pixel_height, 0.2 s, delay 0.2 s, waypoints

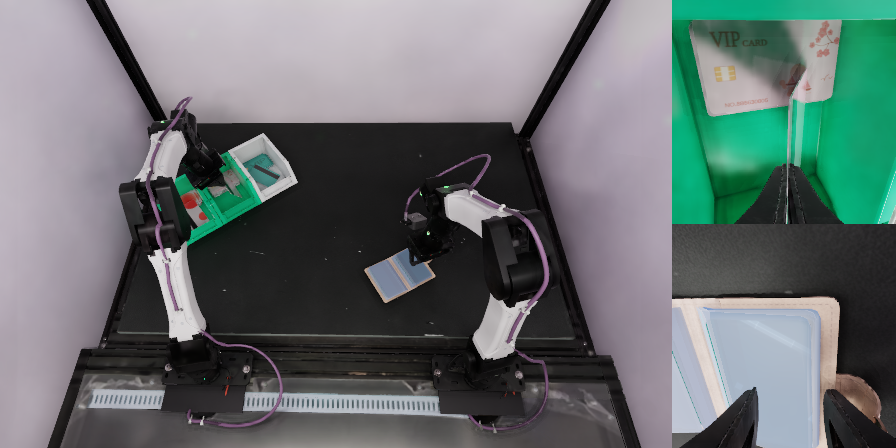R 196 929 443, -20 97 -12, 89 23 40, 33. L -337 883 664, 26 95 16, 78 -31 54, 0. Camera 956, -2 86 51, 100 2 0

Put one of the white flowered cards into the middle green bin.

R419259026500499501501 L221182073500499500516
